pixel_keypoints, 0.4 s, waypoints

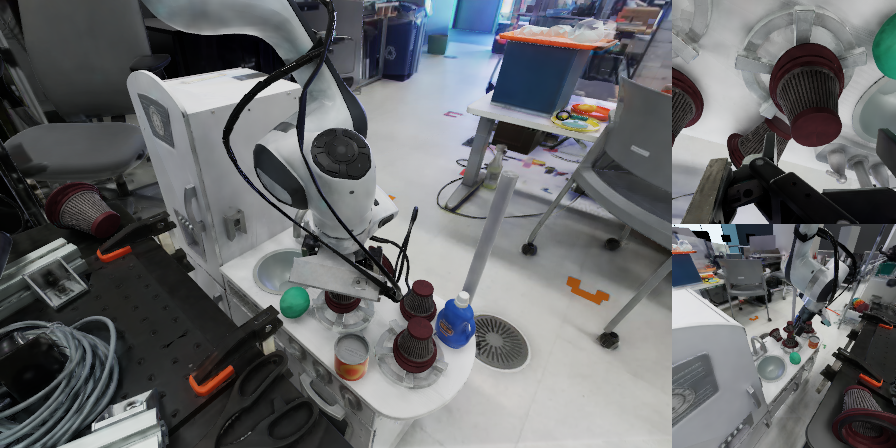R 14 92 677, 2 50 86, -98 -18 12, 78. Camera 595, 3 -81 -59

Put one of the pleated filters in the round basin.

R508527498531575497486563496
